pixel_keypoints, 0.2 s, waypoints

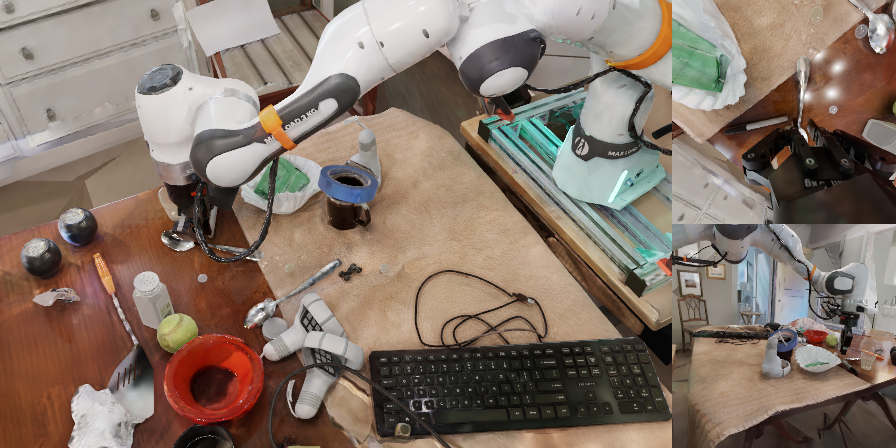R -243 19 1208, 3 66 75, -23 74 -63, 25. Camera 966, 0 -66 -75

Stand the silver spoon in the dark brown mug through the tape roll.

R354449501373503502363534499
